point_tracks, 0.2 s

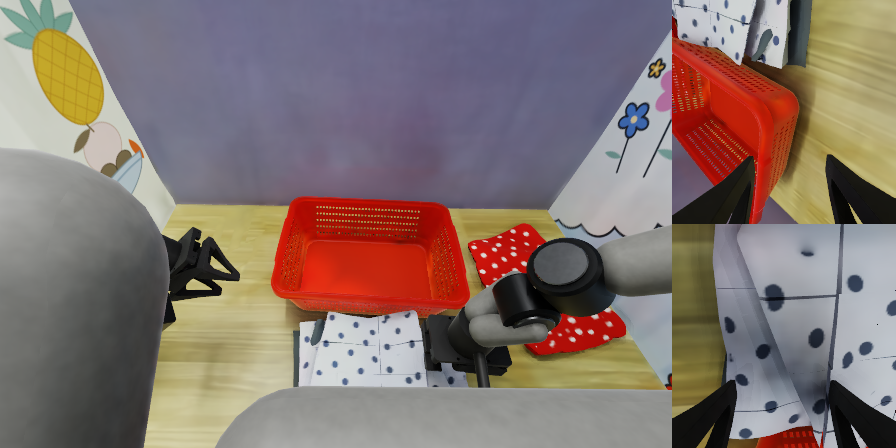R 173 216 514, -7 68 73, -100 -8 -2, 59. L -180 94 533, 66 46 59, -74 55 40, 46. Base. Camera 596, 0 -70 -71
0: (477.1, 328.9, 0.426)
1: (472.7, 365.6, 0.514)
2: (422.3, 361.8, 0.513)
10: (149.9, 251.7, 0.462)
11: (212.0, 292.0, 0.547)
12: (236.7, 272.3, 0.520)
base: (0.000, 0.000, 0.000)

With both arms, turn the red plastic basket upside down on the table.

0: (492.0, 319.6, 0.418)
1: (479.5, 358.6, 0.508)
2: (428.3, 352.2, 0.504)
10: (152.1, 252.4, 0.474)
11: (218.1, 287.4, 0.557)
12: (238.2, 267.7, 0.530)
